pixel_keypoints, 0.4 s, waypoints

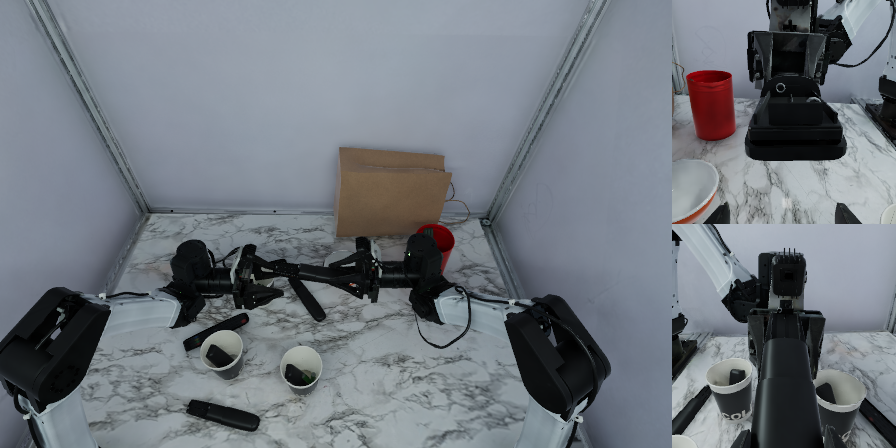R -3 107 743, -100 0 0, 0 -72 69, 35. L -124 128 769, 100 4 6, 1 68 -73, 54. Camera 853, 2 -68 -73

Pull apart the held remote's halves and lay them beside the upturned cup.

R555575500499581517499570484 L400575475456595471458558467
